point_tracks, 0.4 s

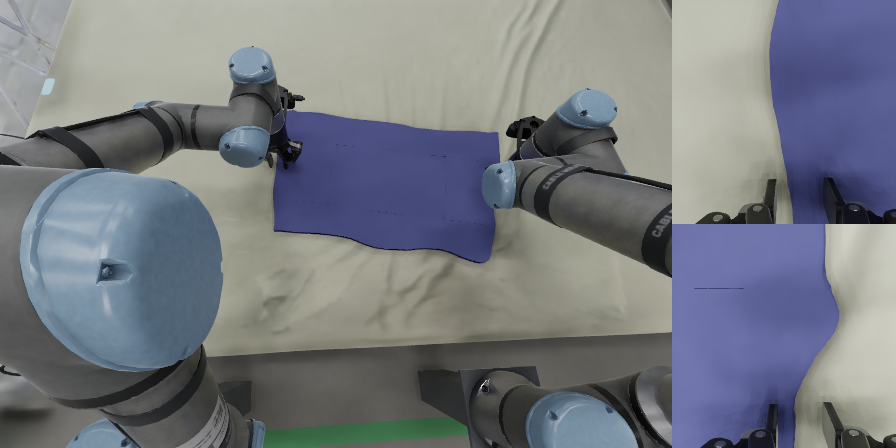R 407 -81 824, -2 35 94, 99 13 -2, 34. L -148 -157 841, -2 36 93, 99 13 -3, 36. Camera 751, 2 -35 -94
0: (524.3, 167.7, 0.712)
1: (486.7, 190.6, 0.825)
2: (508.1, 193.3, 0.824)
10: (270.5, 134.6, 0.728)
11: (289.2, 164.4, 0.840)
12: (267.9, 161.8, 0.841)

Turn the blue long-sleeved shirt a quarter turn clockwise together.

0: (525.5, 167.6, 0.710)
1: (494.5, 191.3, 0.823)
2: (502.5, 192.4, 0.823)
10: (270.1, 134.1, 0.727)
11: (281.9, 163.2, 0.839)
12: (274.2, 162.2, 0.840)
